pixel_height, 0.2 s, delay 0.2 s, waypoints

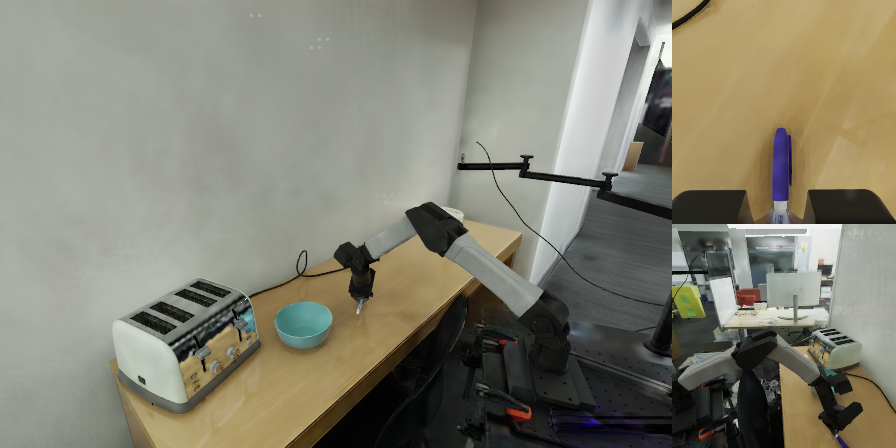R 87 643 982, 13 78 61, 96 5 -26, 8. Camera 673, 0 34 94, 100 0 0

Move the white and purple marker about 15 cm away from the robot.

R342296042502456514492
